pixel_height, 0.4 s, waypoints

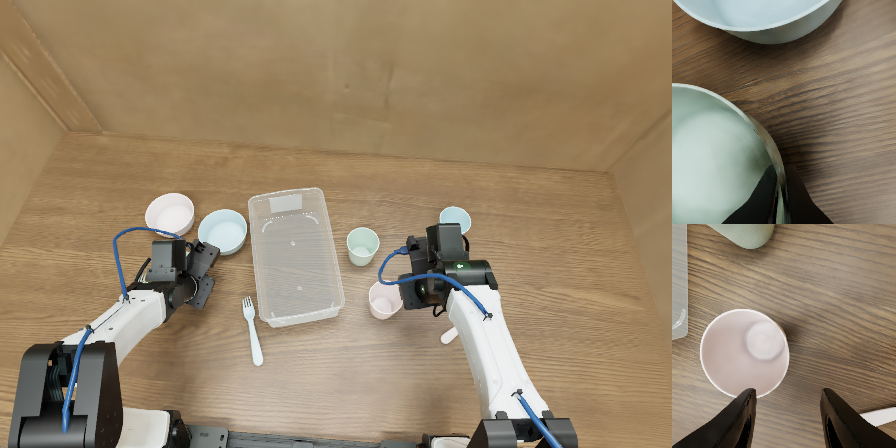R 175 784 277, -14 96 24, 97 8 23, 37. L -295 884 331, 0 89 46, 91 19 -36, 6. Camera 924, 2 88 48, 100 -2 0

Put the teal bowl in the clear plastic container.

R411291140500500500499 L193255153504528500494
